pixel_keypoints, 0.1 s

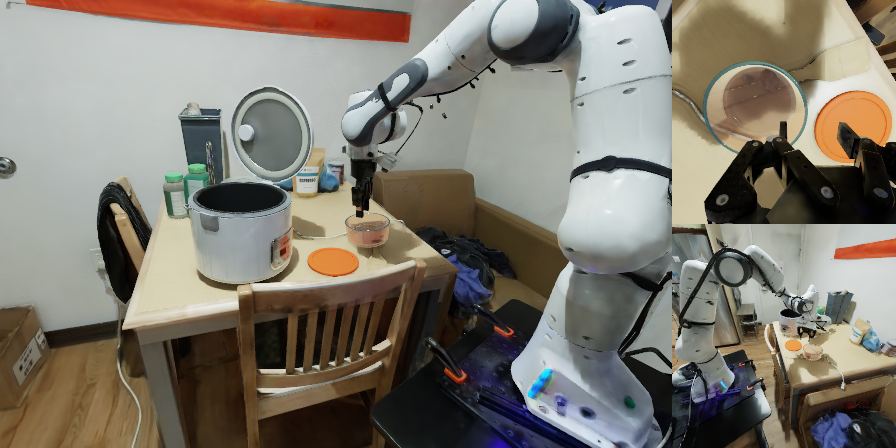R 84 -39 1026, 3 92 38, -36 37 -86, 56. Camera 521, 6 -91 -41

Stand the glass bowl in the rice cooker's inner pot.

R527440511529489507523501515
